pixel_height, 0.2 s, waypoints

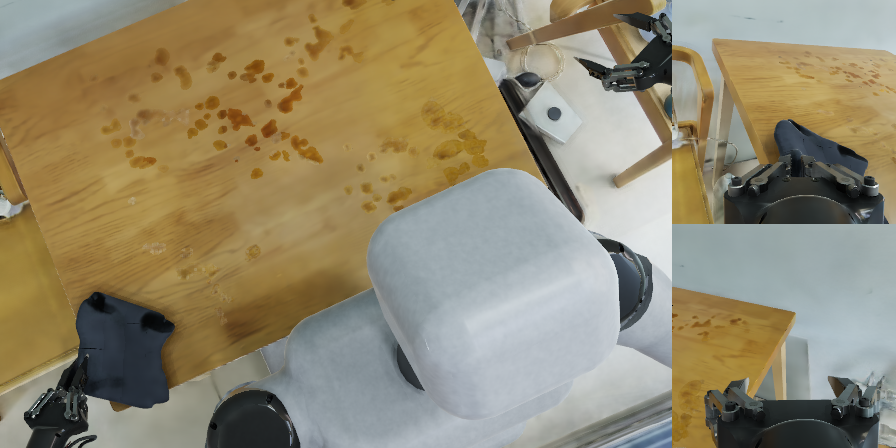R 383 1092 447, -59 58 56, 68 0 73, 88. L -388 1220 -19, 16 52 84, 97 -25 -2, 9. Camera 1276, 0 99 16, 100 0 0

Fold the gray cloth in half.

L112358095502501528491
